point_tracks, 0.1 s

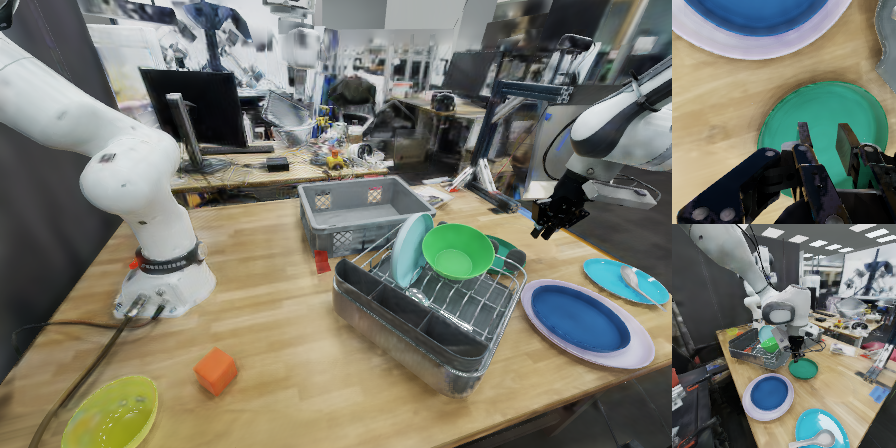R 531 25 696, -18 81 55, -98 -14 -10, 25. Camera 536, 2 -84 -55
0: (572.4, 193.1, 0.630)
1: (549.5, 235.1, 0.698)
2: (533.7, 232.6, 0.694)

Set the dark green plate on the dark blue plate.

0: (568.9, 199.9, 0.677)
1: (546.6, 238.9, 0.745)
2: (530.1, 235.0, 0.742)
